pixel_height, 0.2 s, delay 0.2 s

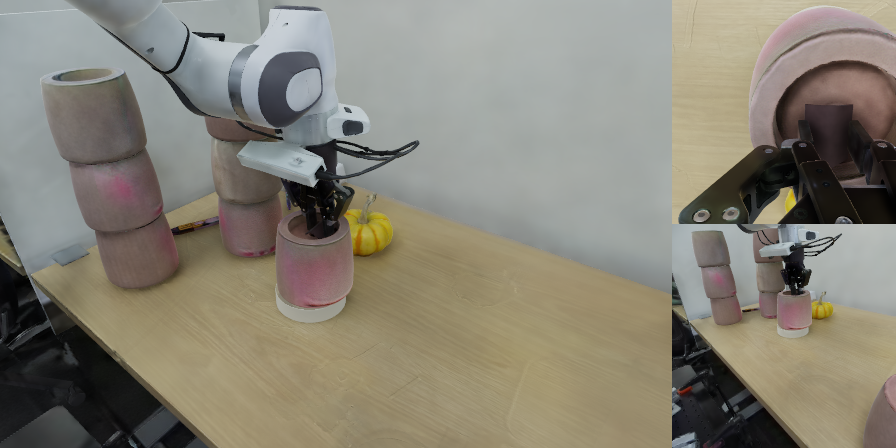R -28 400 643, 5 100 5, -81 1 59, 32. Camera 556, 0 52 85, 100 0 0

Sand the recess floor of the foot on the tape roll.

R317215184500500500468
